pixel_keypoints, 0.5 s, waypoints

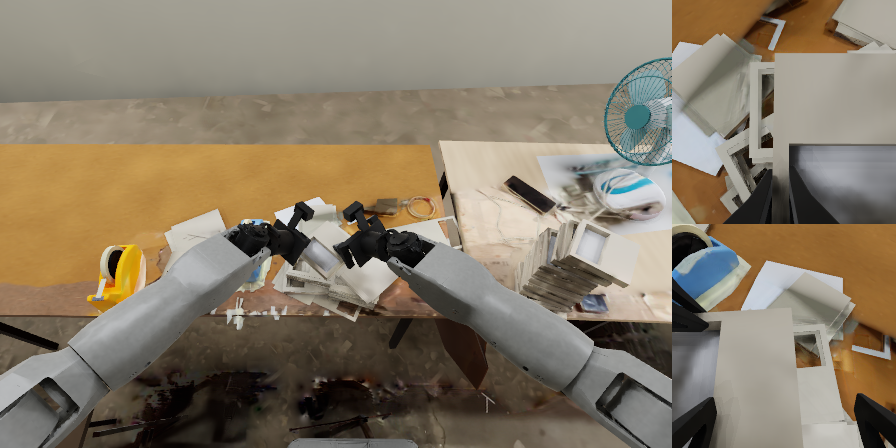R 33 35 843, -53 -11 84, 73 -57 38, 86. L -80 45 866, 47 3 88, 72 57 -39, 9. Base. Head 0 56. Camera 887, 0 -56 -83

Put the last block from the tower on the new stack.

R546531481499540482531501486 L413540489446537496441531491 B500500500
